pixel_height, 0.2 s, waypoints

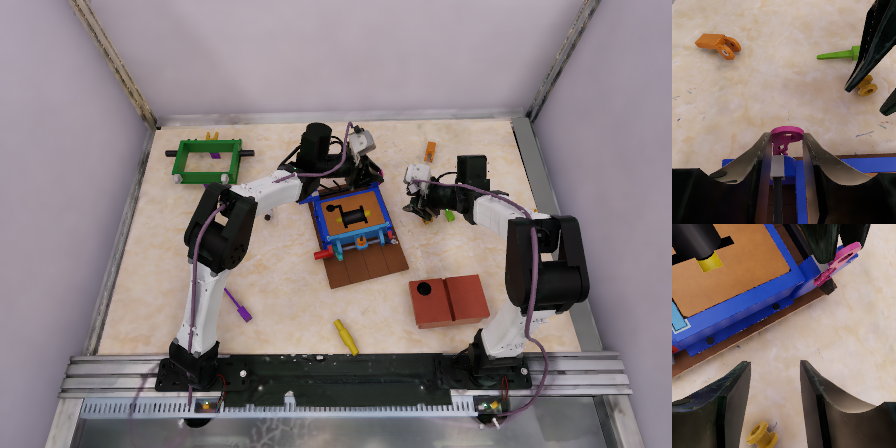R 151 859 554, -79 46 40, 29 -28 91, 36. L 79 828 618, 95 24 22, 23 1 -97, 23. Camera 945, -3 87 49, 100 3 0

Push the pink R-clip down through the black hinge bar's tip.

R408200087500500500501 L377177097497498503477
